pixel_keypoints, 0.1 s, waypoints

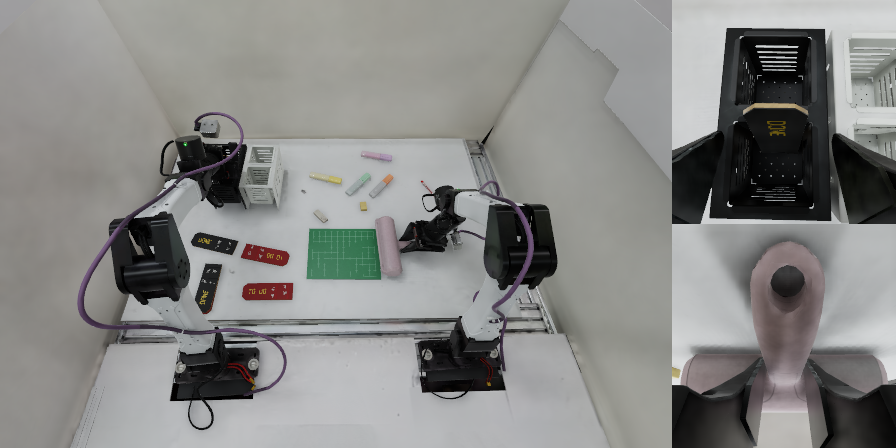R 213 65 932, -35 51 79, 6 85 -52, 30. L -344 -179 924, 0 -50 87, 100 1 1, 88. Camera 852, 0 -52 -85

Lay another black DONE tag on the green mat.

R592502499569528491570536508 L365447436401421443360420442
